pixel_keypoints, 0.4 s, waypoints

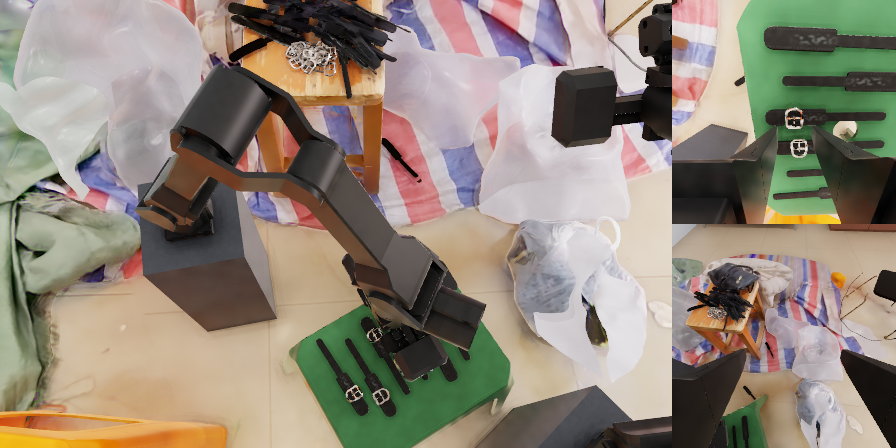R 273 -138 546, -8 -46 88, 99 -12 3, 86. L 81 137 828, 8 33 94, 46 82 -33, 31. Camera 742, -2 -37 -93

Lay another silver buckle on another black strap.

R860339500730294500837275500 L556610478565662480546612482
